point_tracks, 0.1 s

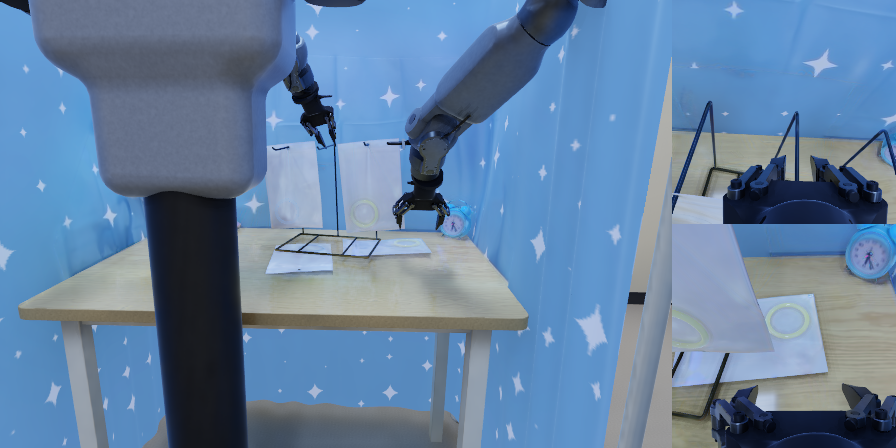R 208 10 1044, 4 65 76, 100 2 -7, 89. L -17 -224 1163, 32 59 74, 95 -23 -23, 28. Camera 339, 0 -97 -23
0: (423.7, 194.7, 0.953)
1: (396.4, 227.6, 1.048)
2: (440.1, 228.3, 1.040)
10: (314.5, 110.7, 1.074)
11: (338.0, 142.1, 1.157)
12: (321.8, 146.8, 1.168)

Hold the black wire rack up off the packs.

0: (423.8, 194.6, 0.953)
1: (396.4, 227.5, 1.048)
2: (440.1, 228.2, 1.040)
10: (314.9, 113.5, 1.077)
11: (338.3, 144.8, 1.160)
12: (322.1, 149.4, 1.171)
